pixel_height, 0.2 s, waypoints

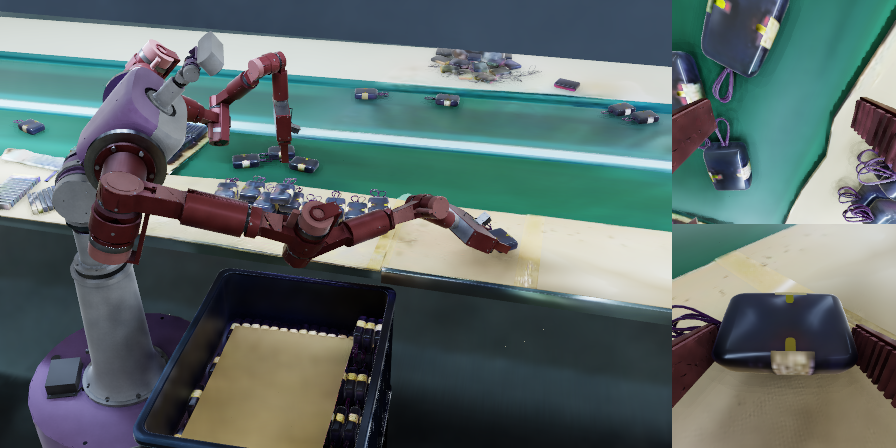R 418 1122 1566, 77 56 30, 39 -5 -92, 87. L -163 1100 2011, 1 100 0, 13 0 -99, 92. Camera 1173, 0 56 83, 100 0 0

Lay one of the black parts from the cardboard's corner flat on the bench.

R495241044505502501459
